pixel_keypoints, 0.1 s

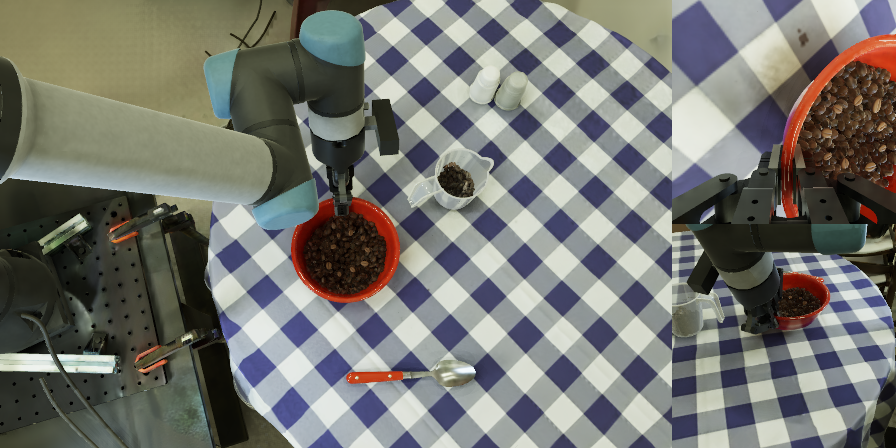R 8 -33 906, 4 66 75, 8 74 -66, 6. Camera 935, 0 -25 -97

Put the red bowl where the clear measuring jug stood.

R503374488506456487507470492
